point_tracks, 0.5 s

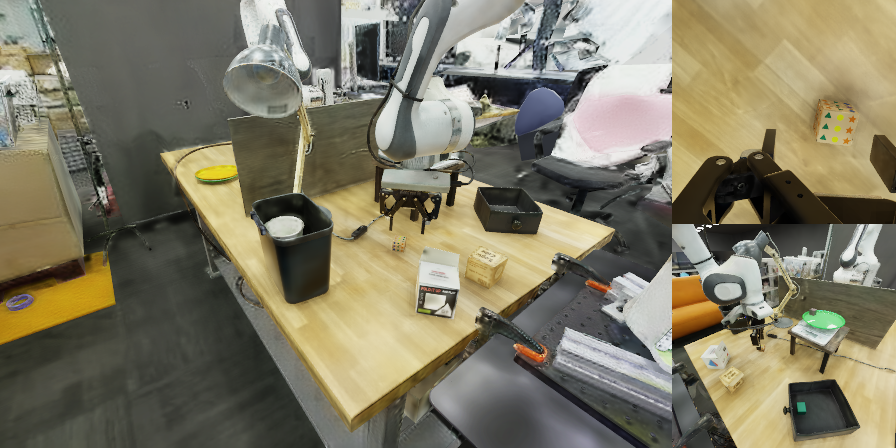R 175 12 818, 2 87 49, -97 -11 23, 71. Camera 479, -2 -87 -50
0: (411.4, 183.9, 0.759)
1: (425.8, 231.1, 0.808)
2: (388.3, 226.8, 0.829)

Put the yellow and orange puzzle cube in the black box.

0: (404.2, 189.0, 0.764)
1: (419.5, 235.7, 0.812)
2: (382.2, 231.0, 0.836)
